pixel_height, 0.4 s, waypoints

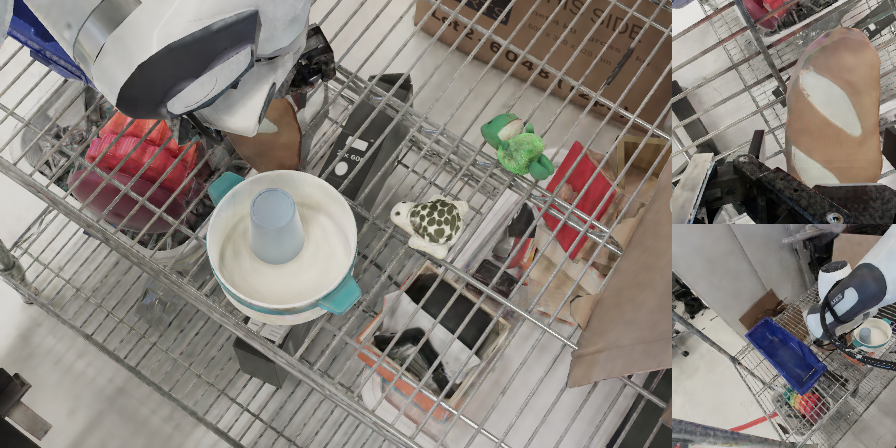R -77 894 509, -7 99 11, 89 1 46, 88. Camera 912, 0 91 41, 100 0 0

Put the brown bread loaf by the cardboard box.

R251117019502498501460
